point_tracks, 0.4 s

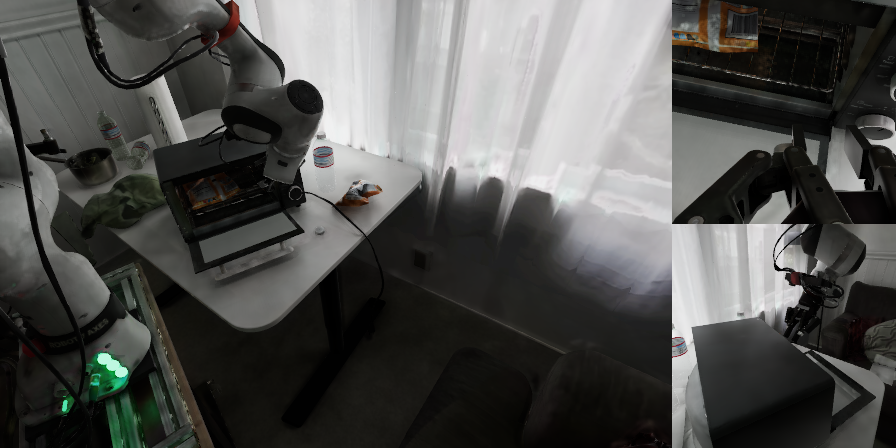R -161 -109 917, -32 32 89, 78 -44 44, 35. Camera 640, -7 -77 -63
0: (282.5, 159.5, 0.810)
1: (264.6, 186.3, 0.905)
2: (282.9, 177.9, 0.929)

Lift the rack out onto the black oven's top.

0: (267.5, 176.2, 0.829)
1: (252.3, 188.8, 0.935)
2: (272.0, 182.5, 0.952)
